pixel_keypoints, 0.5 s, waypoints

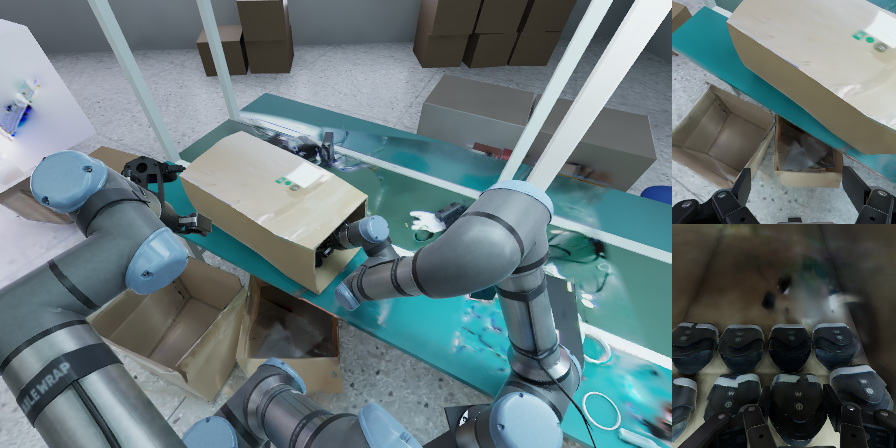R -42 72 1110, -49 19 85, 60 -63 49, 54. L -326 21 672, -2 24 97, 100 -7 4, 87. Camera 926, -1 -66 -75

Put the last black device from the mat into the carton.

R505523497481544494496518501 L320493500376512500323517500
